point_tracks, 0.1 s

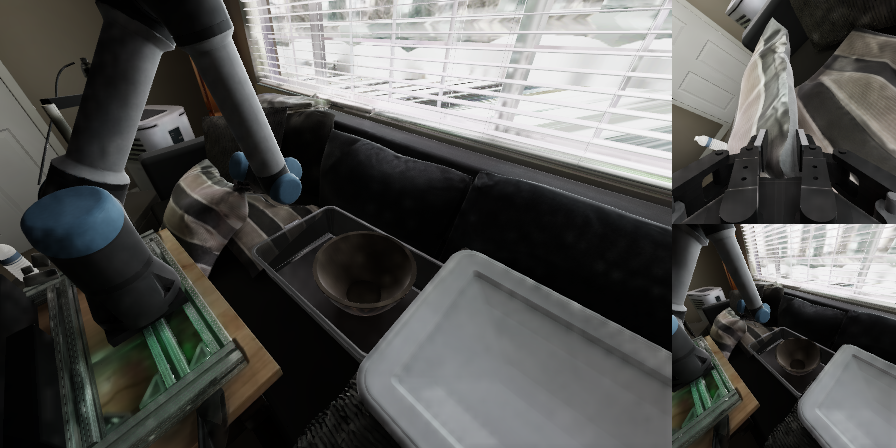R -343 -134 985, -74 8 67, 66 31 69, 25. Camera 782, -6 -78 -62
0: (259.6, 181.1, 0.905)
1: (235.7, 184.6, 0.970)
2: (246.8, 189.6, 1.001)

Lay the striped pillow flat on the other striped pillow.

0: (262.3, 173.5, 0.899)
1: (240.6, 178.5, 0.970)
2: (245.5, 180.9, 0.984)
